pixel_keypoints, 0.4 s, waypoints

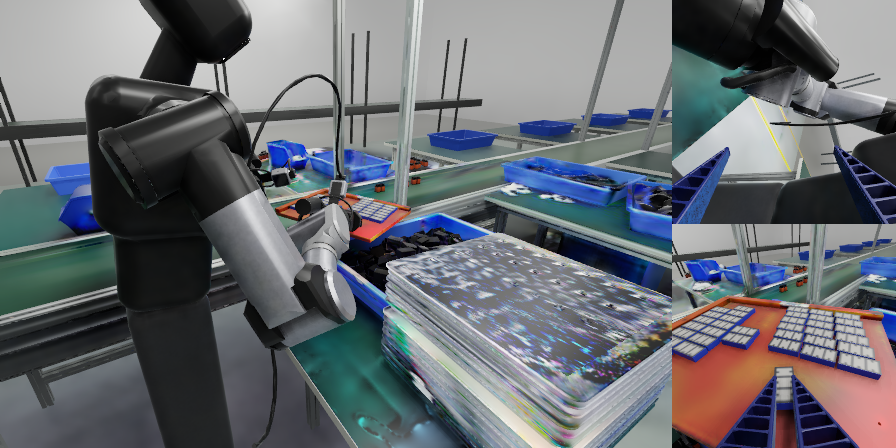R 31 -20 1011, 23 -17 96, 97 10 -21, 17. L -155 -11 779, 53 56 -63, -15 -67 -73, 103. Camera 556, 0 -92 -40

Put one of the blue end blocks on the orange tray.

R501500505505489504515491506 L412453500423463500439519500
